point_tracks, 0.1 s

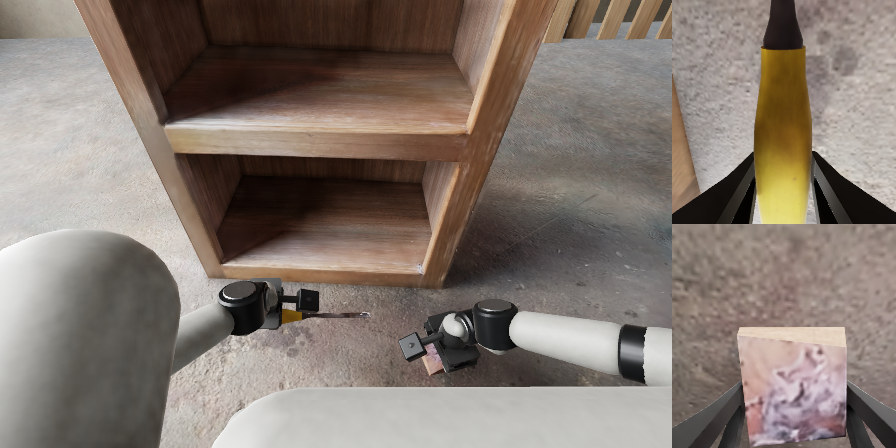R 232 285 723, 0 70 71, -26 -69 68, 60. L -143 201 728, -1 53 85, 2 85 -53, 33. Base. Camera 770, 0 -70 -71
0: (457.0, 328.6, 0.637)
1: (451.6, 373.1, 0.696)
2: (434.0, 338.0, 0.750)
10: (260.5, 296.7, 0.627)
11: (269.6, 327.8, 0.714)
12: (271.6, 304.0, 0.742)
base: (0.000, 0.000, 0.000)

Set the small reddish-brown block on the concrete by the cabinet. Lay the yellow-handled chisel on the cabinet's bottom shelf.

0: (457.0, 328.6, 0.637)
1: (446.9, 363.6, 0.709)
2: (438.3, 346.5, 0.736)
10: (260.5, 296.9, 0.626)
11: (270.2, 320.4, 0.723)
12: (271.0, 311.3, 0.733)
base: (0.010, 0.000, -0.004)
